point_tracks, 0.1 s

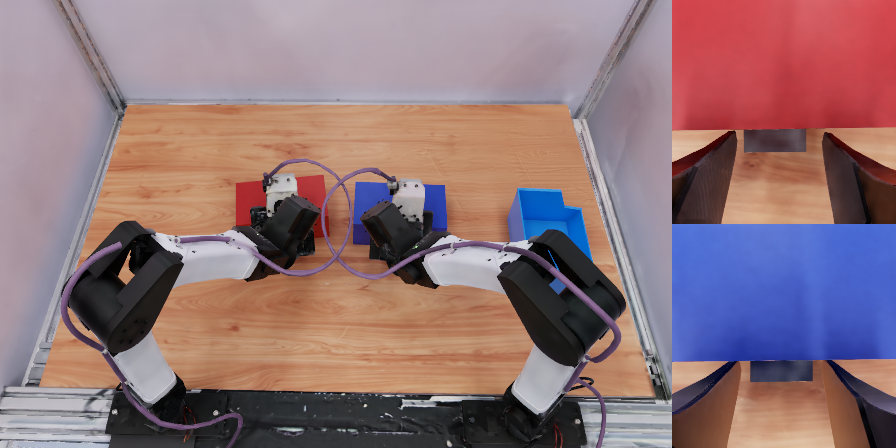R 125 37 1034, 8 -30 95, 100 5 -6, 61. L -101 28 1047, -5 -30 95, 100 -7 3, 62. Camera 942, -2 -53 -85
0: (400.8, 264.8, 0.920)
1: (378.0, 241.3, 1.037)
2: (418.6, 243.4, 1.032)
10: (283.3, 259.1, 0.933)
11: (306.2, 236.2, 1.049)
12: (265.9, 239.2, 1.046)

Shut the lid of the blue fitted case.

0: (403.6, 268.5, 0.905)
1: (381.4, 244.4, 1.023)
2: (423.2, 246.3, 1.015)
10: (280.8, 262.6, 0.919)
11: (302.8, 239.3, 1.035)
12: (261.8, 242.2, 1.030)
